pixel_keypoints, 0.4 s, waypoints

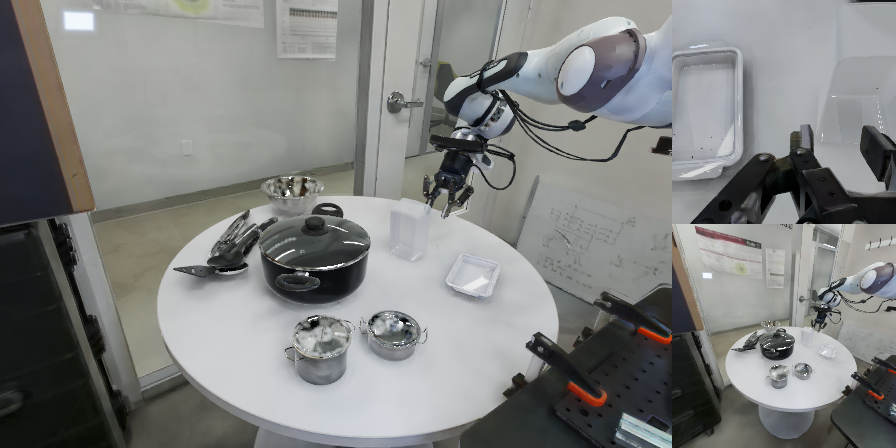R 260 -30 987, -43 88 -19, -80 -28 53, 37. Camera 518, 3 -89 -45

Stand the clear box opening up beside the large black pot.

R608460477599525476577513485
